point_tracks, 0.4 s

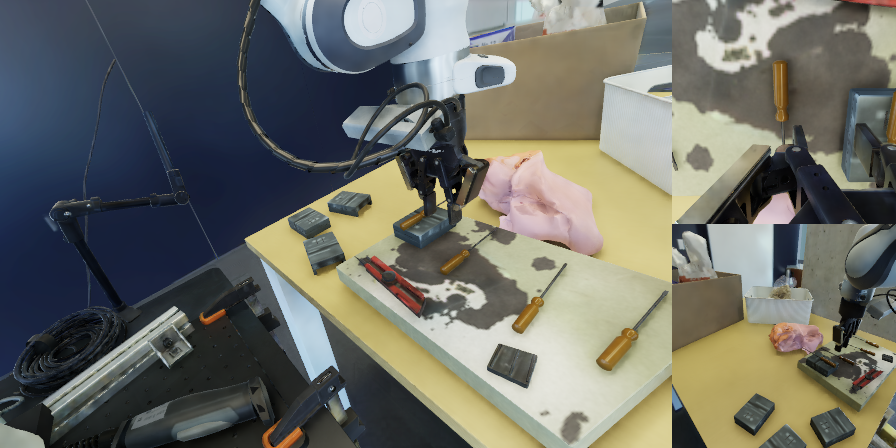R 159 -17 489, 24 84 49, -56 -30 77, 40. Camera 377, -22 -84 -49
0: (435.0, 134.5, 0.429)
1: (459.0, 218.2, 0.465)
2: (426.4, 207.2, 0.512)

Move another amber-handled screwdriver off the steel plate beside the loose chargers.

0: (448.4, 150.7, 0.410)
1: (471.5, 237.1, 0.446)
2: (435.9, 224.0, 0.492)
